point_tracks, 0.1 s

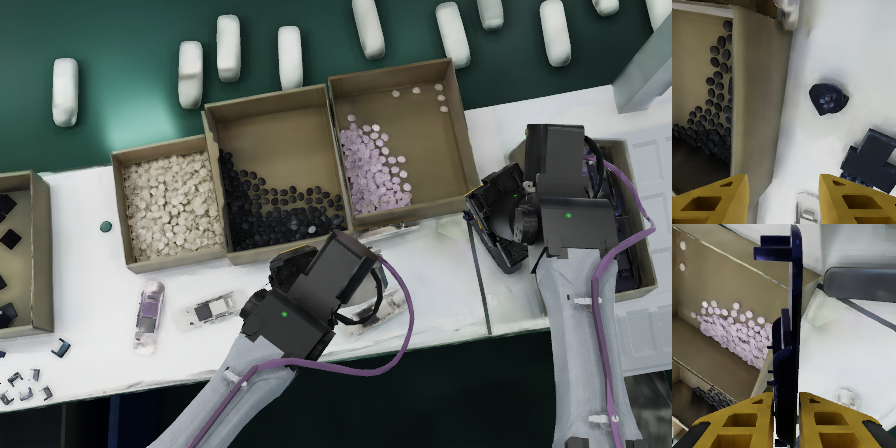R 182 -19 983, -22 -10 97, 49 85 20, 8. L -40 66 1021, -4 -22 98, 31 92 22, 30. Camera 1107, 0 -24 -97
0: (528.4, 217.7, 0.866)
1: (478.7, 199.1, 0.980)
2: (488.8, 218.4, 0.985)
10: (304.3, 305.6, 0.903)
11: (310.9, 293.7, 1.026)
12: (298.3, 257.9, 1.015)

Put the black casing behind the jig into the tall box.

0: (570.1, 205.9, 0.855)
1: (510.6, 192.2, 0.967)
2: (519.0, 205.3, 0.972)
10: (337.7, 291.2, 0.908)
11: (335.2, 286.2, 1.031)
12: (323.9, 249.8, 1.021)
